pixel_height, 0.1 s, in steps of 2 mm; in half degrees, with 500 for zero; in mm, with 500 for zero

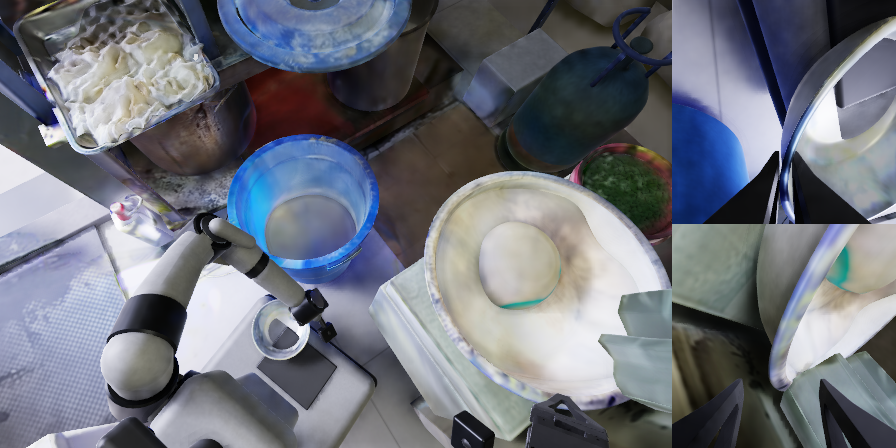R 278 475 -95, 53 73 44, 2 -52 85, 48. L -102 1064 78, -30 95 -9, -75 -29 -59, 8. Camera 1324, 0 95 32, 100 0 0

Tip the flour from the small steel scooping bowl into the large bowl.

R560420425500500500502 L300314124498499503492
